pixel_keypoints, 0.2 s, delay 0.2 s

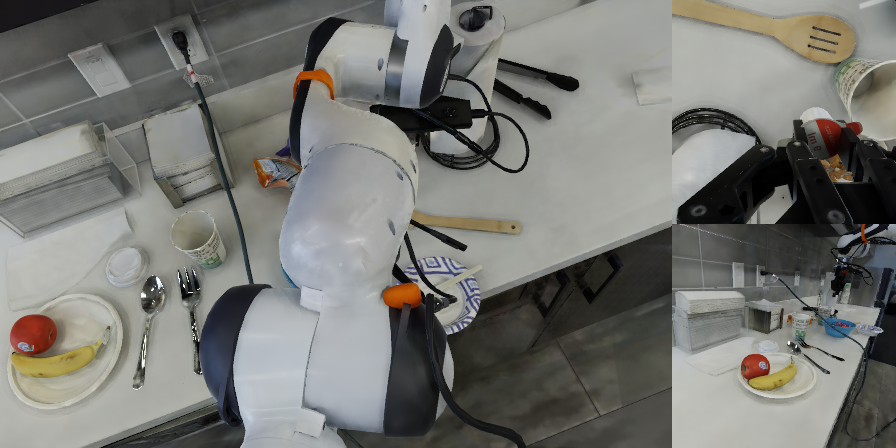R 130 -153 951, 8 45 89, -100 7 6, 27. Camera 954, -12 -48 -87

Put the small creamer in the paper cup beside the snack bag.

R521327535532392529522393528
